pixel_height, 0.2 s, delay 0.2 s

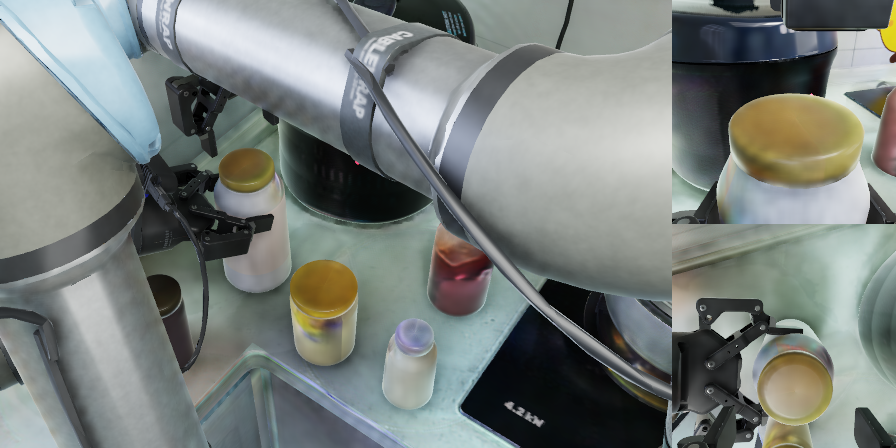R -106 562 647, 1 100 0, 77 -1 63, 78. L -101 669 649, 79 31 53, 56 0 -83, 83. Camera 799, 0 74 67, 100 0 0

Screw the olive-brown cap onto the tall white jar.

R245163193500500500500 L253200130500500500459
